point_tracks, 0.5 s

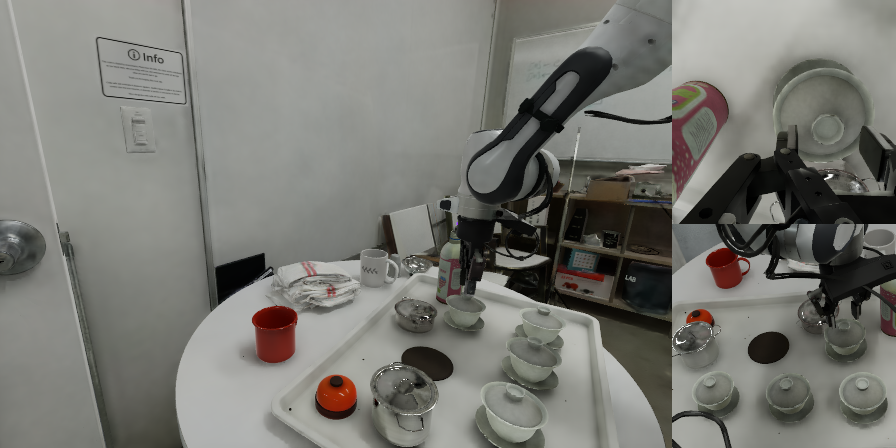R 302 143 749, -2 97 26, -17 25 -95, 45. Camera 435, 2 -97 -26
0: (473.7, 236.2, 0.719)
1: (463.9, 280.2, 0.781)
2: (470.1, 292.5, 0.718)

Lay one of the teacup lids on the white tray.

0: (474.0, 242.1, 0.720)
1: (464.2, 285.4, 0.783)
2: (470.5, 298.3, 0.720)
